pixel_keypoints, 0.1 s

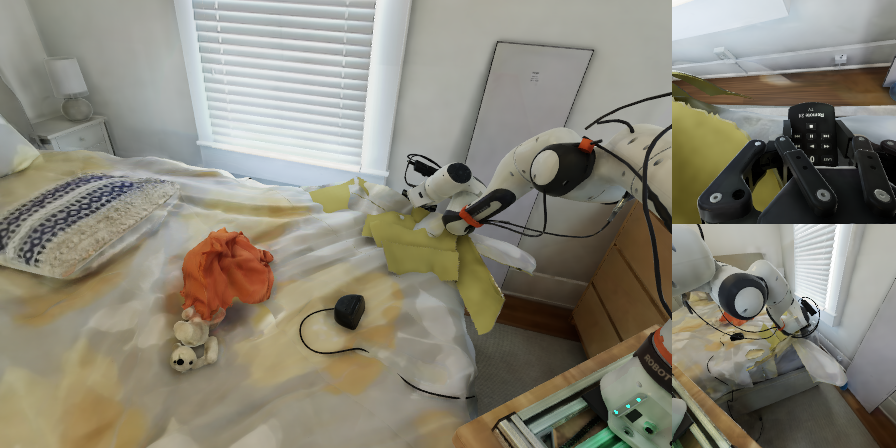R 278 -62 1339, -23 25 94, 90 41 11, 49. Camera 712, 4 -83 -56

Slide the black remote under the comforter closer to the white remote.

R588466492567478493574483490
